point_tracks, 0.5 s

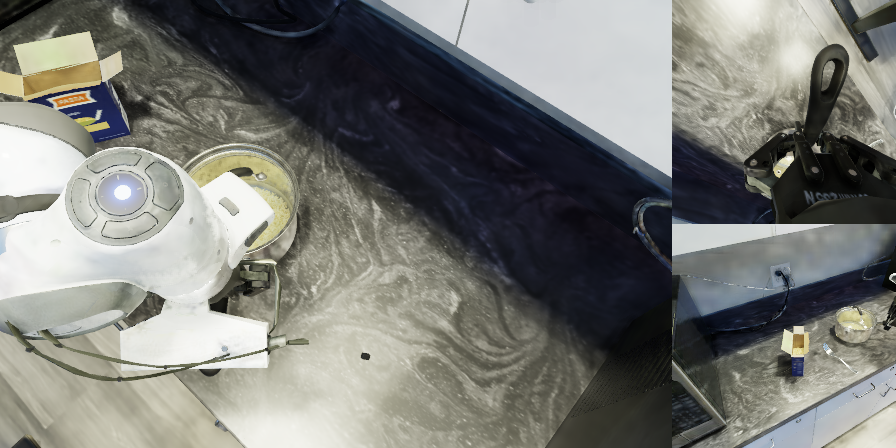R -140 85 672, -1 31 95, -100 1 -1, 24. Camera 722, 1 -46 -89
0: (201.8, 270.1, 0.558)
1: (241.5, 291.6, 0.673)
2: (206.1, 292.2, 0.672)

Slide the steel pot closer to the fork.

0: (170.8, 270.8, 0.551)
1: (206.2, 292.4, 0.666)
2: (190.0, 292.4, 0.665)
